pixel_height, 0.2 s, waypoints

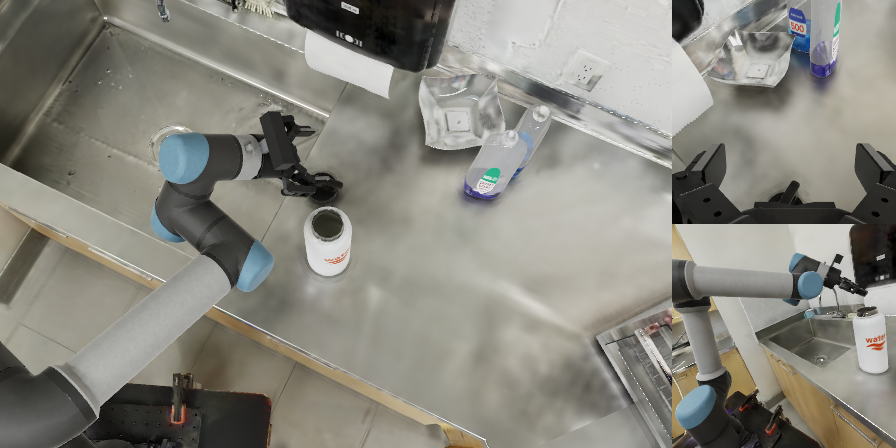R -31 1108 483, 71 64 29, 29 12 -95, 85. Camera 1628, 0 95 30, 100 0 0

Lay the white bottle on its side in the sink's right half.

R314166544503490481499
